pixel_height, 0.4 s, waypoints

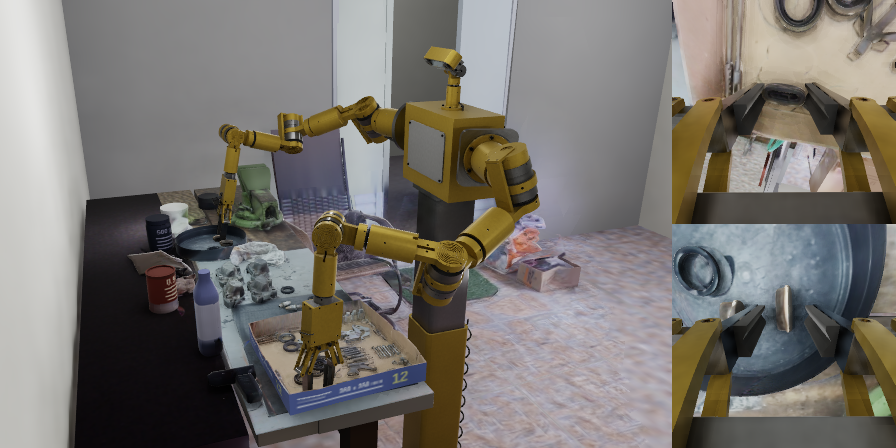R -434 838 2185, -19 98 -7, -35 0 94, 43. L -42 843 1198, -6 100 -4, 81 8 58, 43. Camera 869, 0 34 94, 100 0 0

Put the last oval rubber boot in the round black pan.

R225214114499500501502 L316370068501500500490
